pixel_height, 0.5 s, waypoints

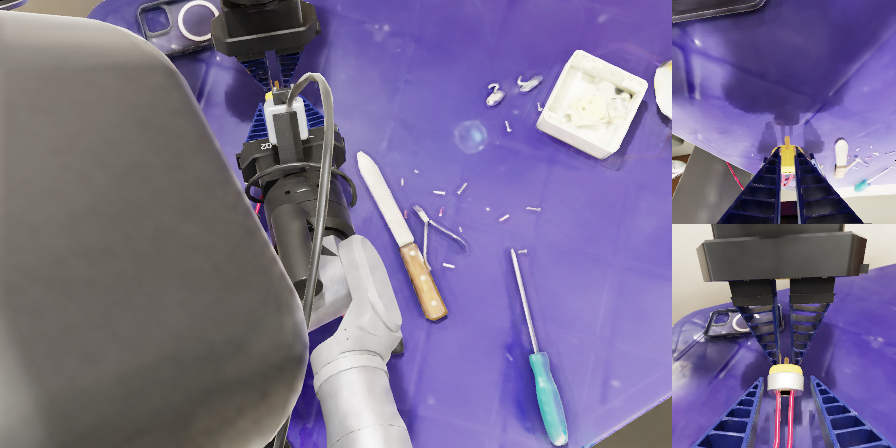R -67 961 298, -22 46 86, 97 4 22, 47. L -73 963 323, 7 90 -43, 98 0 17, 14. Camera 1028, 0 99 16, 100 0 0

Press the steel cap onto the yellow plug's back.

R281105069500500500502 L277087065500500500486
